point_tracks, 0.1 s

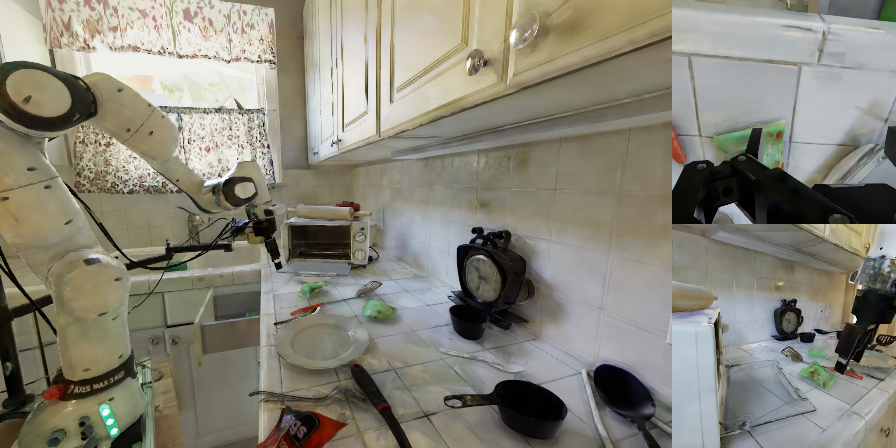R -197 139 908, 23 95 22, -35 -13 93, 88. Camera 368, -2 -99 -15
0: (267.0, 231.6, 0.882)
1: (279.7, 270.0, 0.858)
2: (274.9, 261.2, 0.958)

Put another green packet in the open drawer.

0: (282.3, 230.6, 0.883)
1: (292.3, 269.9, 0.856)
2: (284.9, 261.4, 0.954)
